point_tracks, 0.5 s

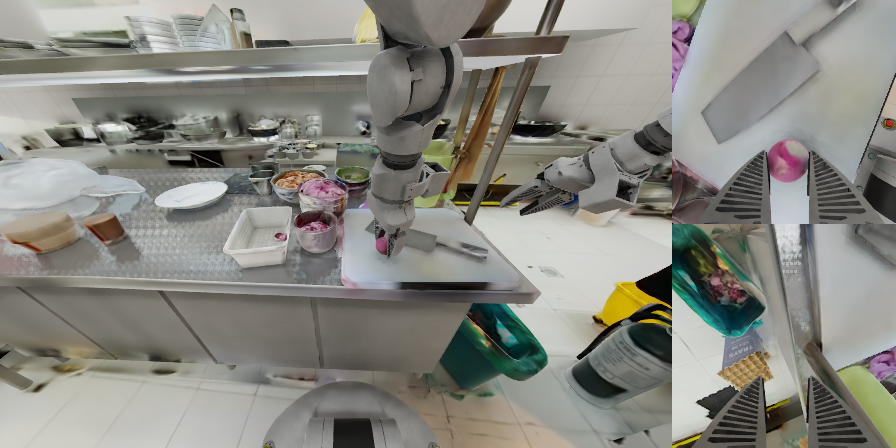R 506 -48 547, -10 37 92, -93 -36 4, 51. L 122 53 477, 10 63 77, 34 70 -63, 48. Base. Camera 1209, -2 -84 -54
0: (566.3, 183.2, 0.436)
1: (527.3, 211.5, 0.546)
2: (503.1, 202.7, 0.548)
10: (391.2, 212.2, 0.385)
11: (392.7, 256.5, 0.456)
12: (378.9, 235.2, 0.498)
base: (0.000, 0.000, 0.000)

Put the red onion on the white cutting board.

0: (566.2, 183.2, 0.436)
1: (527.5, 211.6, 0.545)
2: (502.9, 202.6, 0.548)
10: (391.7, 214.4, 0.386)
11: (392.8, 257.5, 0.458)
12: (380.0, 237.5, 0.497)
base: (0.000, 0.000, -0.001)
